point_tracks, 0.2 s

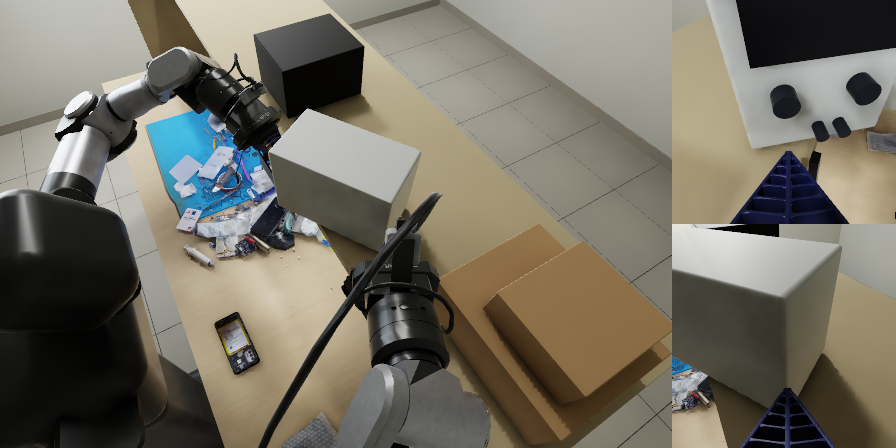R 86 28 608, 0 -62 79, 100 1 1, 0. L -102 -139 794, 73 68 -7, -63 64 -44, 0. Camera 1060, 1 -55 -83
0: (399.1, 298.5, 0.514)
1: (383.0, 241.2, 0.608)
2: (395.3, 241.3, 0.608)
10: (247.6, 121.3, 0.803)
11: (284.8, 161.0, 0.790)
12: (291.3, 155.7, 0.799)

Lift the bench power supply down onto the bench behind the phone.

0: (397.1, 301.9, 0.512)
1: (381.2, 243.7, 0.606)
2: (393.6, 243.8, 0.606)
10: (251.8, 117.1, 0.809)
11: (289.0, 156.3, 0.796)
12: (295.4, 151.0, 0.805)
